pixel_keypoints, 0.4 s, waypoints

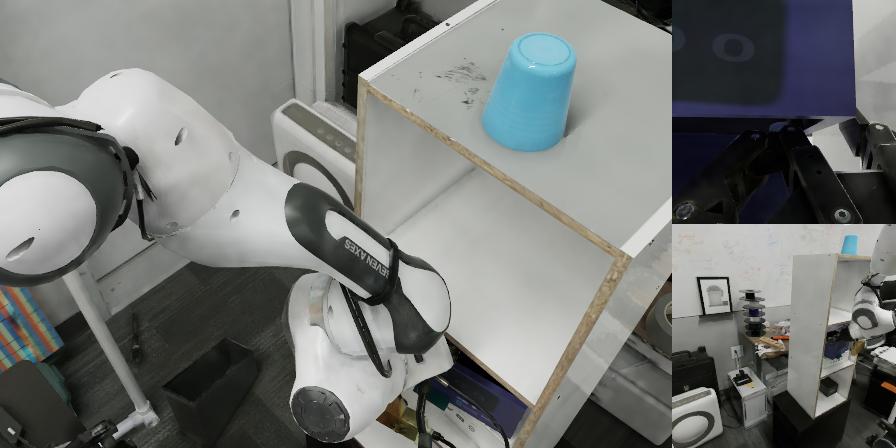R 141 138 1008, 46 -17 87, -84 -41 36, 34. Camera 745, 0 -62 -78

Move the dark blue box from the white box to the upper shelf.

R566678506615653504581624505
